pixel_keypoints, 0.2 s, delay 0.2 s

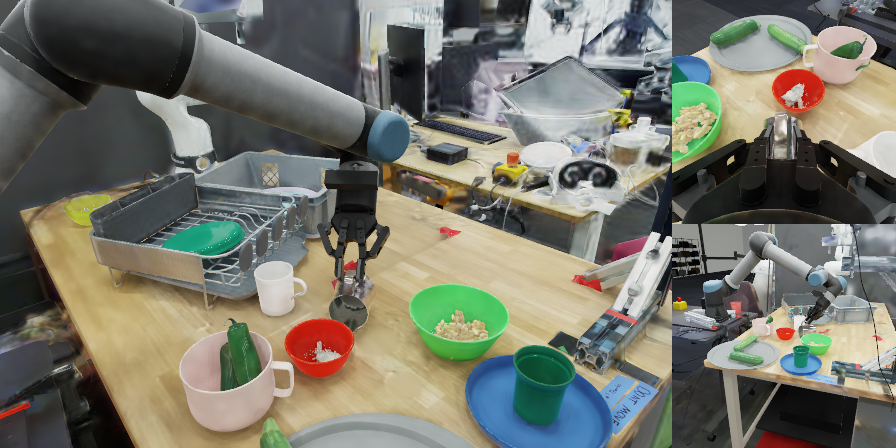R 24 81 807, -10 95 -30, -98 -4 19, 24. Camera 521, -5 -90 -42

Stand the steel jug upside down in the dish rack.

R522487543525570509503568508
